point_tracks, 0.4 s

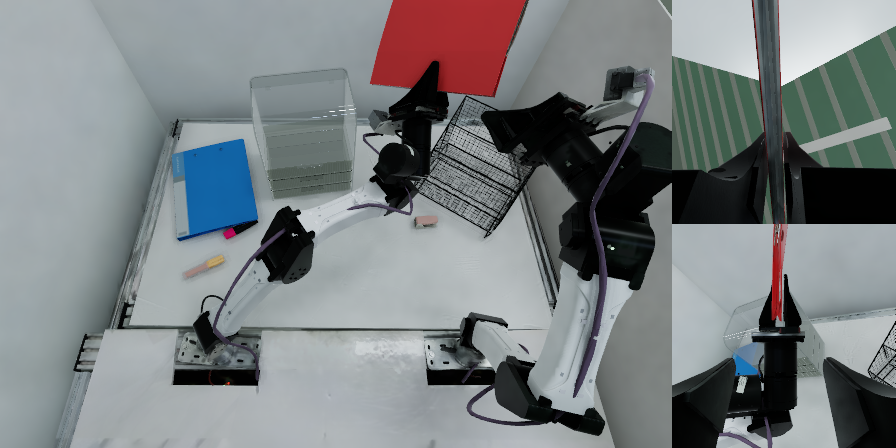R 265 -163 575, -33 -83 45, 82 -1 57, 70. L 181 -285 688, 2 -100 -5, -81 1 -59, 8. Camera 965, 0 -48 -88
0: (552.5, 178.8, 0.521)
1: (489.6, 114.8, 0.549)
2: (521.8, 123.4, 0.601)
10: (431.0, 135.8, 0.694)
11: (428.2, 68.9, 0.679)
12: (438.1, 72.4, 0.696)

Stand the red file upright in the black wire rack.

0: (552.6, 178.7, 0.523)
1: (490.1, 114.8, 0.551)
2: (522.3, 123.2, 0.603)
10: (432.1, 136.8, 0.693)
11: (429.5, 70.4, 0.681)
12: (436.6, 72.7, 0.693)
